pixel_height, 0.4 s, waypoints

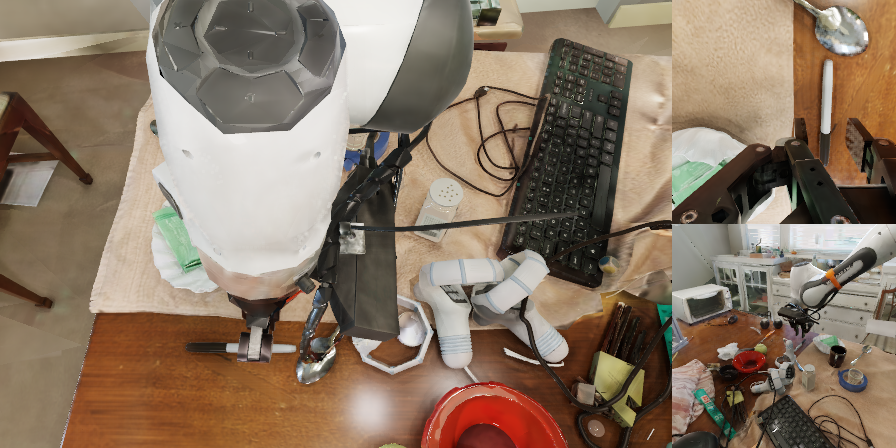R -75 449 126, -13 99 -1, -5 -2 -100, 34. Camera 556, 0 89 46, 100 0 0

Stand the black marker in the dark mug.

R267343039502497505501
